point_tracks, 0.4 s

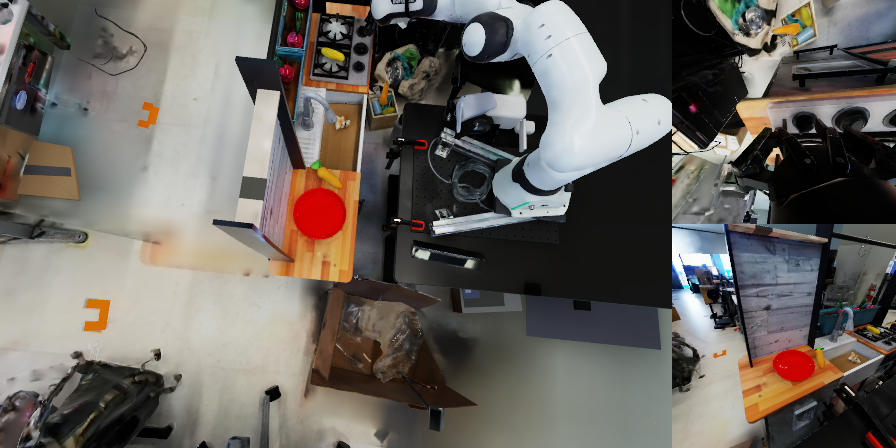R 116 -764 1306, -34 5 94, -23 96 -13, 54. Camera 1144, 2 -21 -98
0: (380.1, 6.7, 1.193)
1: (367.9, 18.6, 1.311)
2: (363.7, 35.5, 1.301)

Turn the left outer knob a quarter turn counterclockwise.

0: (378.1, 8.4, 1.193)
1: (366.2, 20.5, 1.311)
2: (362.3, 37.2, 1.301)
